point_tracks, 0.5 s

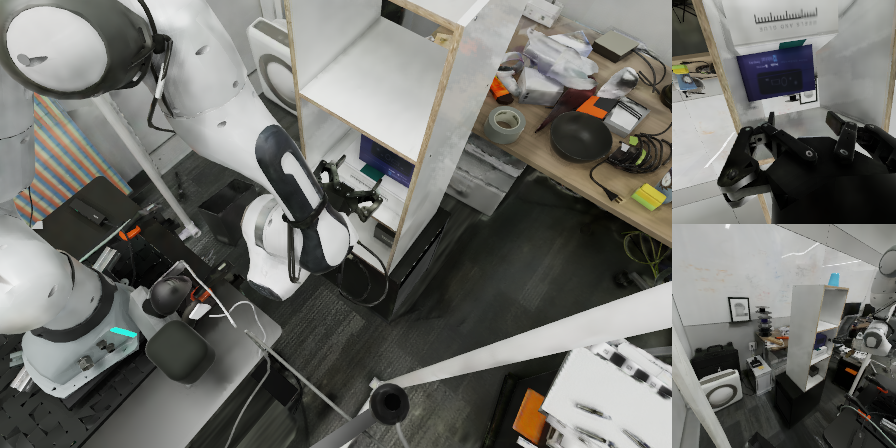R 56 -116 912, 52 -67 54, -82 -56 10, 88. Camera 877, 0 -45 -89
0: (333.0, 205.6, 0.847)
1: (383.7, 183.1, 0.907)
2: (341.4, 155.3, 0.917)

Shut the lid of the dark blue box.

0: (328.1, 206.4, 0.831)
1: (379.8, 180.3, 0.886)
2: (335.5, 154.0, 0.898)
